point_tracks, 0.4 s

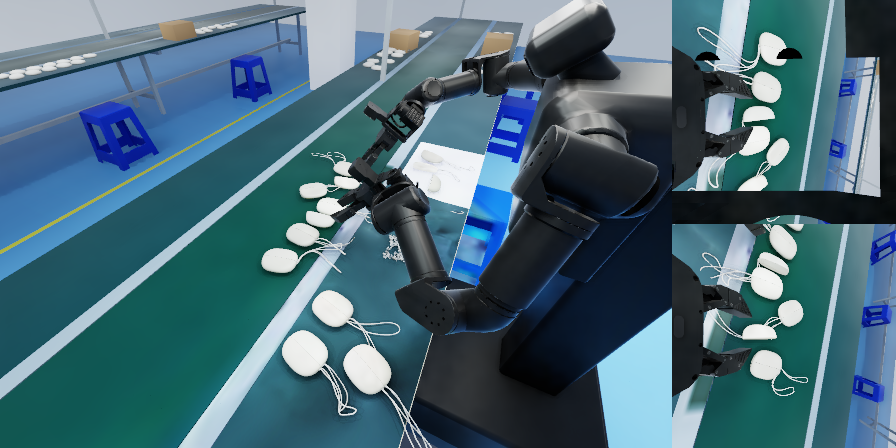R 97 -216 1132, -53 54 65, 23 -65 72, 63. L 6 -43 955, -65 30 70, 34 -71 62, 60. Camera 696, 0 -74 -67
0: (382.2, 143.1, 1.054)
1: (360.1, 172.0, 1.102)
2: (363.8, 160.5, 1.163)
10: (365.2, 196.6, 0.871)
11: (342.1, 202.0, 0.980)
12: (333.6, 219.3, 0.931)

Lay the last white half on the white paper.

0: (380.0, 143.3, 1.051)
1: (357.9, 172.4, 1.099)
2: (361.6, 160.5, 1.160)
10: (365.2, 196.5, 0.871)
11: (342.0, 202.1, 0.980)
12: (333.6, 219.1, 0.931)
